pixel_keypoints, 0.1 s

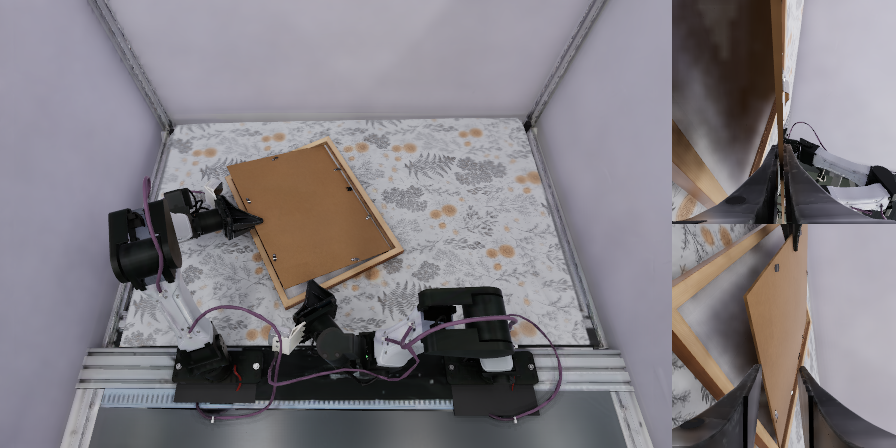R -61 148 897, -62 -58 53, 14 -74 -66, 28. L -201 -11 1023, 88 -28 39, 17 -58 -79, 3. Camera 959, -2 -49 -87

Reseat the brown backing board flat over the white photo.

R513647482482606498481586507 L375514500422491503422497497
